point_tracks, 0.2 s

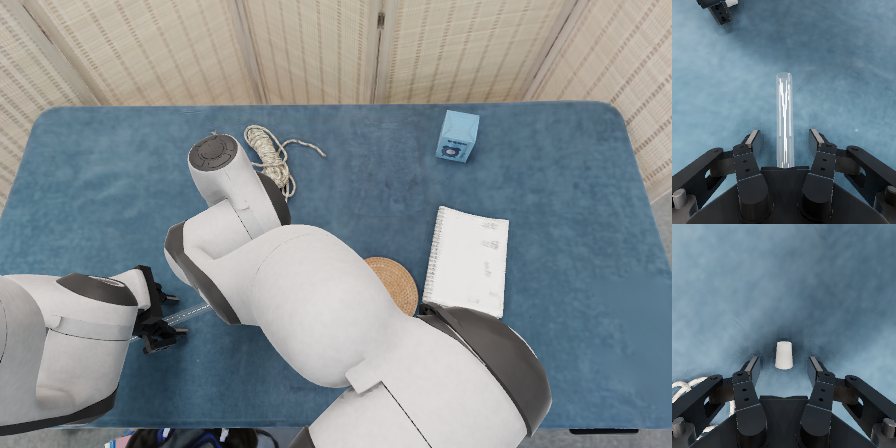R -167 32 910, 1 40 92, -69 66 -29, 54. L -308 177 846, 35 24 91, 39 84 -37, 54. Camera 867, -1 -40 -92
0: (243.2, 215.0, 0.800)
1: (268.1, 227.7, 0.921)
2: (241.5, 251.8, 0.900)
10: (125.8, 313.2, 0.738)
11: (180.0, 334.7, 0.833)
12: (170.2, 299.0, 0.860)

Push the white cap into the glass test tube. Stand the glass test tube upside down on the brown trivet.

0: (243.1, 215.1, 0.800)
1: (267.3, 228.4, 0.920)
2: (242.1, 251.3, 0.900)
10: (125.8, 313.2, 0.738)
11: (179.7, 333.7, 0.833)
12: (170.5, 299.9, 0.859)
